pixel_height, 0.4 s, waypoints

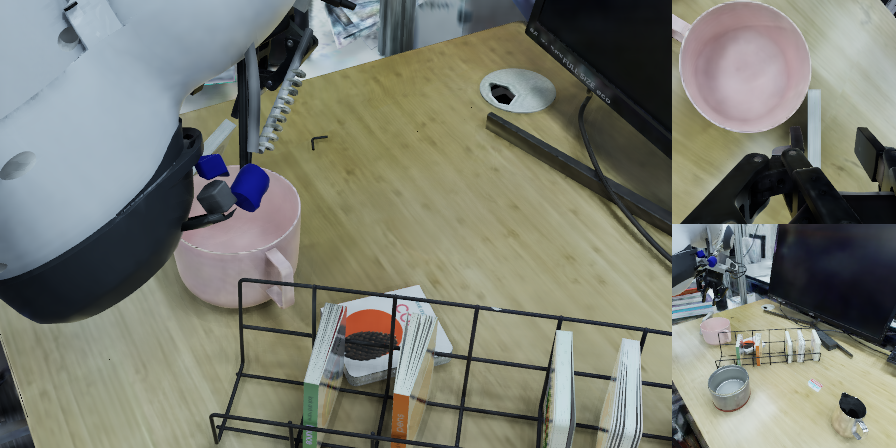R -110 548 784, -36 92 -17, -87 -27 41, 41. Camera 710, 0 67 74, 100 0 0

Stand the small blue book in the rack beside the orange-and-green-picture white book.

R223109135511502506498
